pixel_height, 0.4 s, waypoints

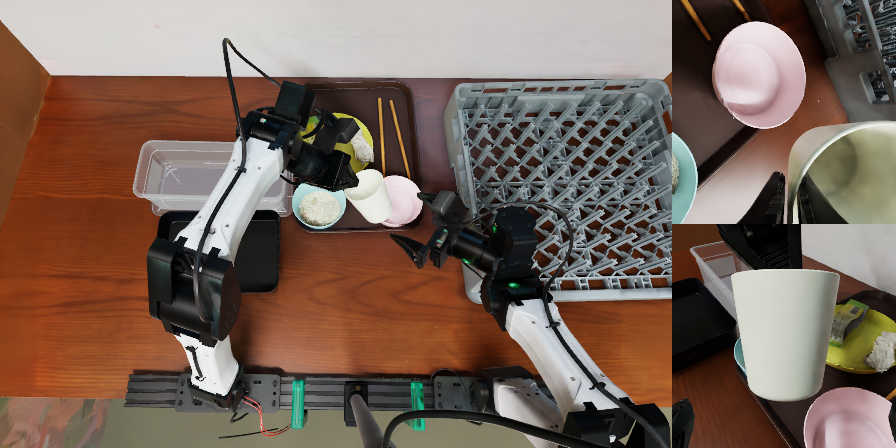R 130 713 266, -80 27 54, 57 2 82, 91. L 26 715 341, 69 72 2, 65 -61 -45, 6. Camera 903, -1 94 34, 100 1 0

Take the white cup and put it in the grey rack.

R374203170500500500500 L352181187500500500494
